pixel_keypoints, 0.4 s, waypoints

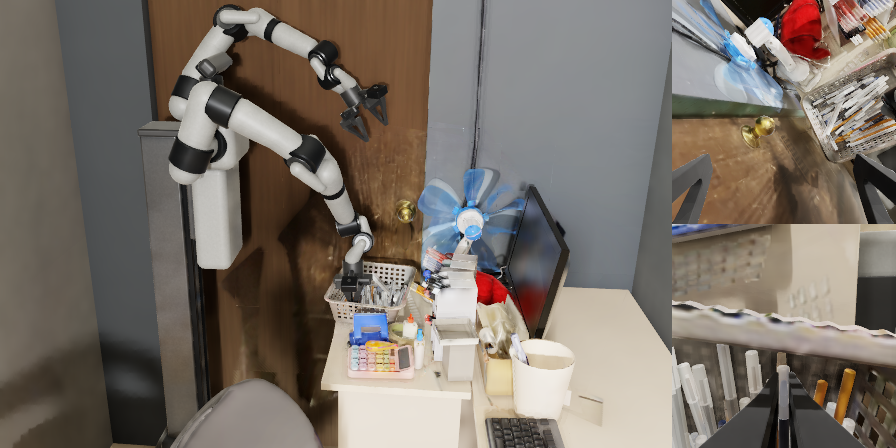R 49 232 1918, 2 99 15, -99 0 14, 6. L 108 -259 1923, 56 80 21, -60 57 -56, 89. Camera 909, 0 -94 -34

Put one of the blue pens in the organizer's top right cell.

R523523482523589483518587485 L515305500
